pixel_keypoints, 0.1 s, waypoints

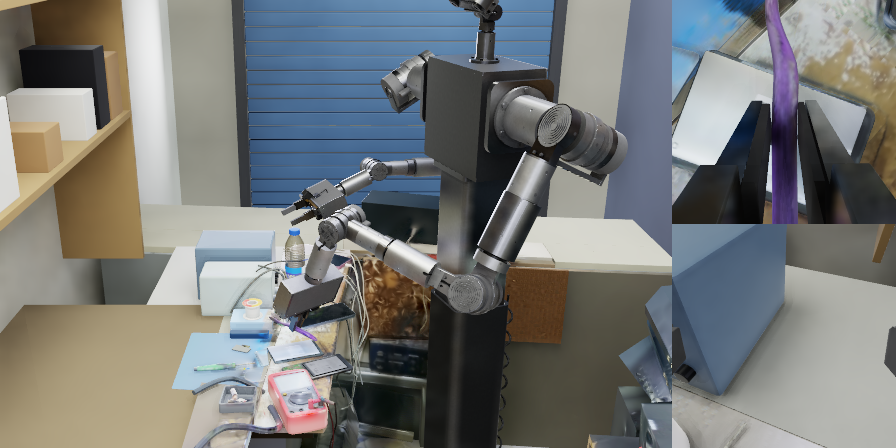R -133 -22 2314, -87 45 -18, -36 -34 87, 80. L -94 237 1857, -28 74 61, 76 -22 62, 10. Camera 927, 0 -94 -34

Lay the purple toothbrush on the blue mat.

R490461500460497500450480500 L461602502451654499444659500
